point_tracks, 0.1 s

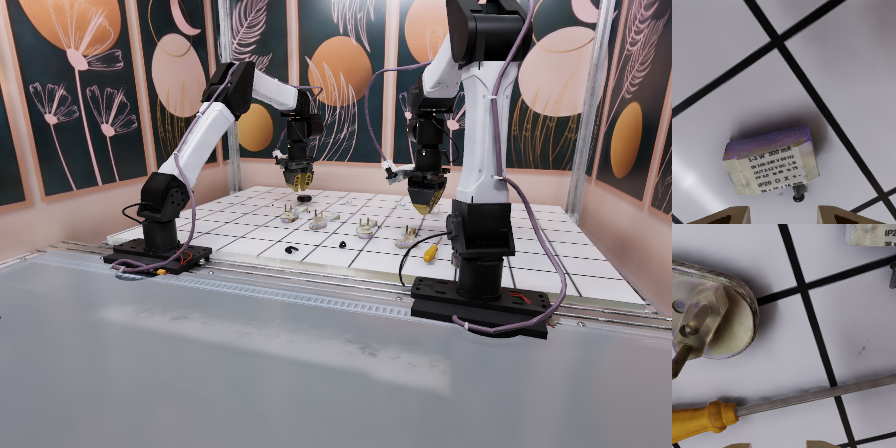R 199 -33 873, 0 96 27, 59 -22 78, 14. L -109 -107 1173, 2 95 30, 79 -20 58, 15. Camera 295, 0 -96 -28
0: (429.1, 154.6, 0.841)
1: (422.4, 210.8, 0.860)
2: (428.7, 207.9, 0.887)
10: (297.3, 147.1, 1.136)
11: (304.2, 187.0, 1.183)
12: (294.3, 188.8, 1.162)

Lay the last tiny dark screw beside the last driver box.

0: (434.5, 143.3, 0.784)
1: (424.0, 205.7, 0.785)
2: (437.5, 199.5, 0.844)
10: (285.6, 147.4, 1.163)
11: (294.6, 187.2, 1.201)
12: (279.2, 187.9, 1.191)
